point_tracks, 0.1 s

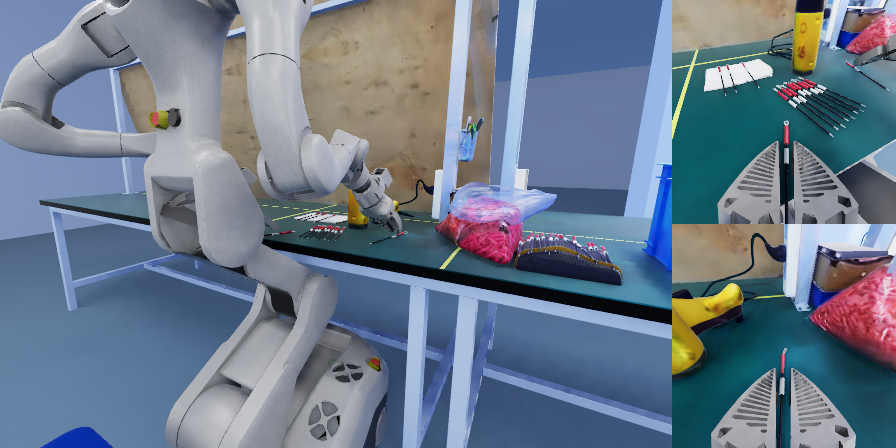R 191 16 1029, 50 52 69, 75 13 -65, 19. L -208 9 1062, 63 54 56, 57 16 -80, 19. Camera 253, 0 -98 -20
0: (379.8, 208.5, 0.946)
1: (389.7, 228.0, 1.042)
2: (400.1, 229.7, 1.017)
10: (245.7, 206.1, 0.995)
11: (276.3, 227.6, 1.047)
12: (271.6, 225.6, 1.078)

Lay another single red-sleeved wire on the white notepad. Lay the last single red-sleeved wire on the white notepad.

0: (379.5, 209.6, 0.947)
1: (389.7, 229.0, 1.042)
2: (399.4, 230.6, 1.019)
10: (246.1, 206.7, 0.997)
11: (276.7, 228.2, 1.048)
12: (271.7, 226.1, 1.080)
